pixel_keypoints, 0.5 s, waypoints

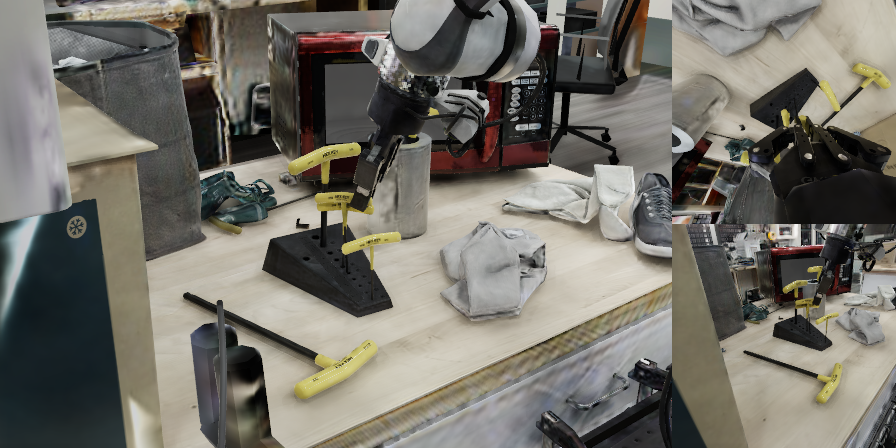R 35 -34 1064, -32 83 45, -32 35 -88, 13. Camera 533, 0 -92 -40

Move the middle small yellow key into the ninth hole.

R571298481537424464539431474
